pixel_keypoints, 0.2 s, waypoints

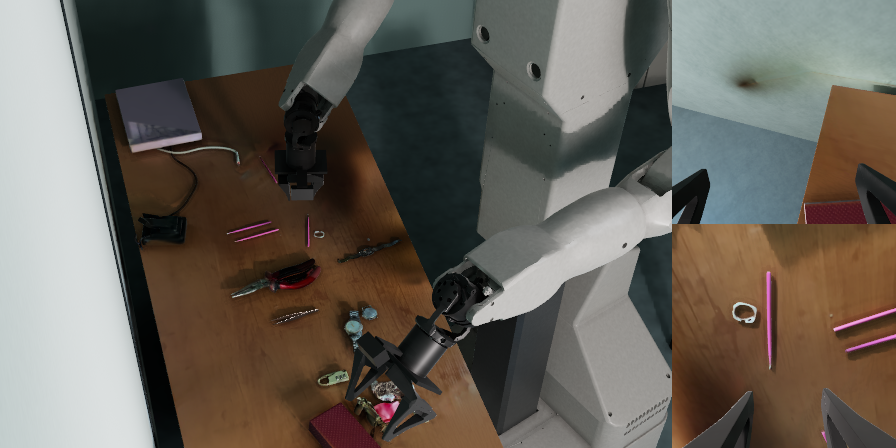R -71 -60 2131, -3 71 70, -100 2 -5, 42. L 50 272 1519, -61 79 11, -54 -51 68, 89. Base. Camera 1544, 0 -71 -70

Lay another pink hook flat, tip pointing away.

R476399508491464508465466509 L586686500514747500556818500 B500500500
